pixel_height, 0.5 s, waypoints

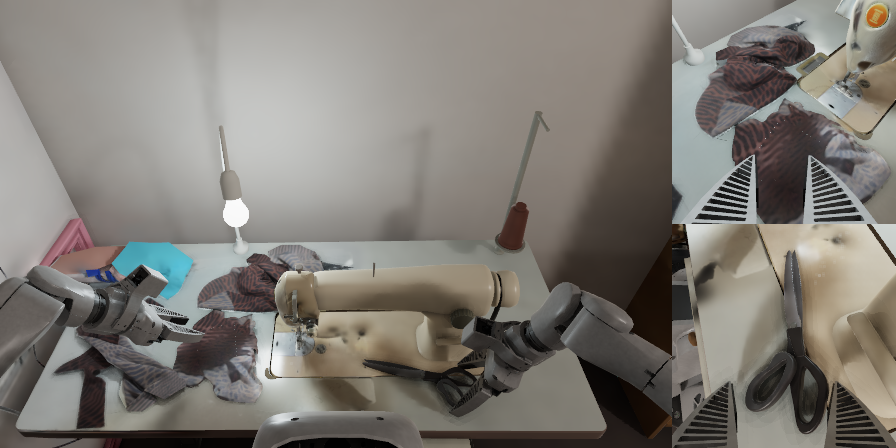R 238 917 510, -39 91 12, 31 1 95, 100. L -332 834 608, 40 82 41, 71 0 -71, 50. Camera 942, -1 67 75, 100 2 0

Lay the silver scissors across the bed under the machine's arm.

R459387021501500500458 L190328108500500500499
